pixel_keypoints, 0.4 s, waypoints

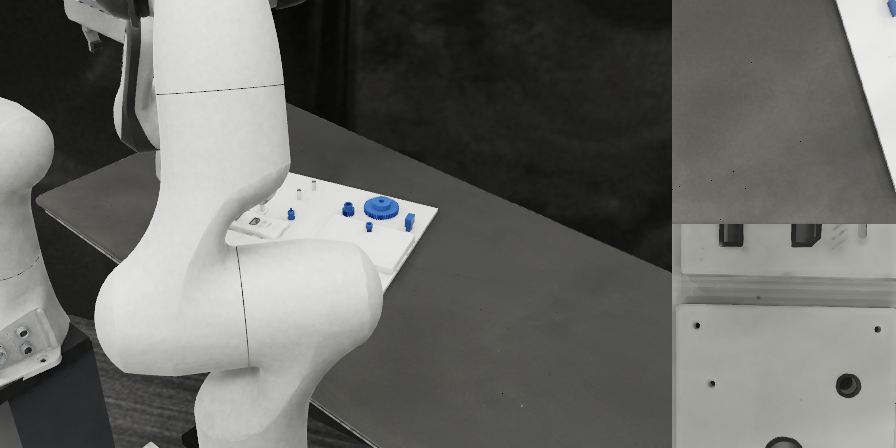R -188 -24 1344, 1 86 52, 91 20 -35, 15. L -356 -272 1344, -4 84 54, 74 39 -55, 78. Camera 840, 0 -82 -57

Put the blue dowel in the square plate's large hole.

R369377498371480491381483495
